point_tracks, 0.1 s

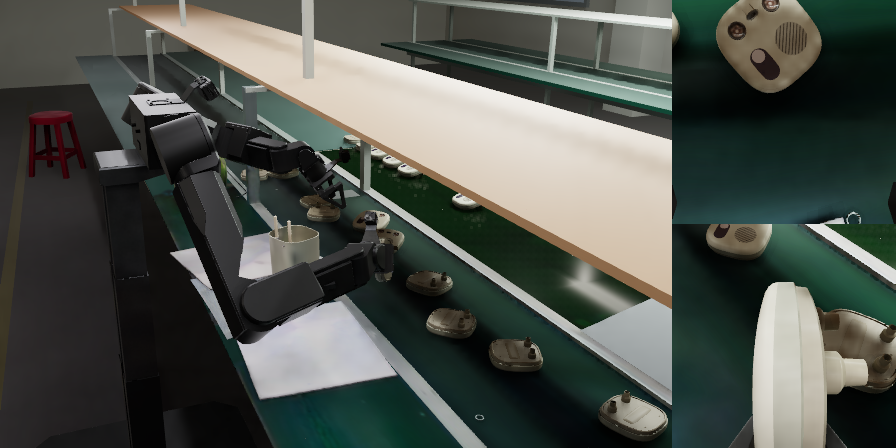R 106 87 1742, 29 10 95, 96 -2 -29, 24. L 2 -69 2032, 55 71 43, 29 33 -90, 99. Camera 804, 0 -94 -34
0: (367.5, 257.3, 1.628)
1: (371.0, 260.2, 1.748)
2: (388.9, 260.1, 1.735)
10: (312.5, 167.3, 1.980)
11: (343.0, 205.6, 1.978)
12: (330.8, 193.1, 2.085)

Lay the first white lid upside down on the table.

0: (369.4, 253.0, 1.621)
1: (378.3, 257.2, 1.737)
2: (385.6, 253.4, 1.733)
10: (312.5, 167.3, 1.980)
11: (343.1, 205.7, 1.978)
12: (330.7, 193.1, 2.086)
